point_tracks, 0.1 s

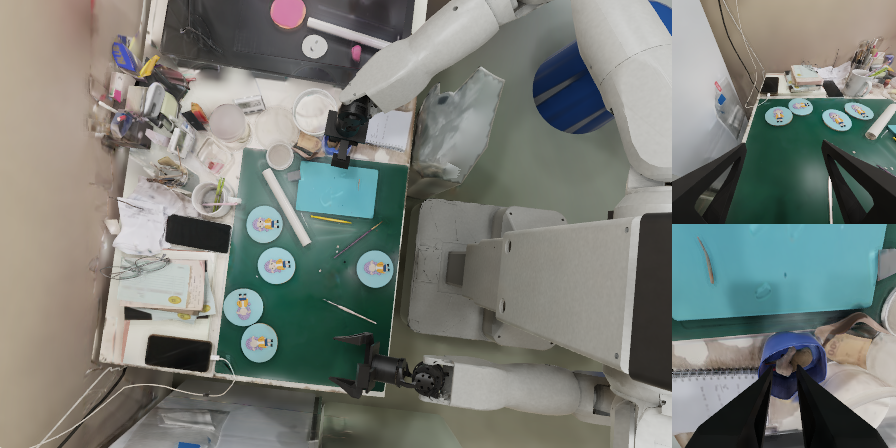R 17 -222 1201, -12 17 98, -98 -20 -8, 28. L 1 309 1046, -94 -11 33, 13 -99 4, 89. Camera 1214, 0 -6 -100
0: (348.8, 121.5, 1.084)
1: (351.2, 141.4, 1.203)
2: (333.3, 137.5, 1.199)
10: (387.4, 369.7, 1.007)
11: (339.2, 334.9, 1.048)
12: (333.2, 382.8, 1.043)

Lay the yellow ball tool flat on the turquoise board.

0: (349.8, 119.3, 1.062)
1: (351.6, 140.4, 1.181)
2: (333.7, 135.5, 1.177)
